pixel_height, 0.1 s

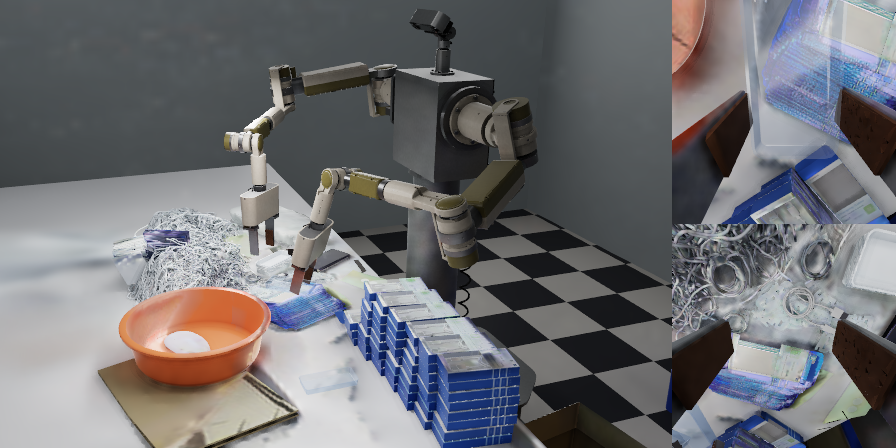R -210 741 1846, 1 100 -1, 44 0 90, 74. L -91 762 1639, -25 96 9, 35 0 94, 62. Camera 883, 0 34 94, 100 0 0

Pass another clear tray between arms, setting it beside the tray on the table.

R262246133500471500499 L308299109500468500498
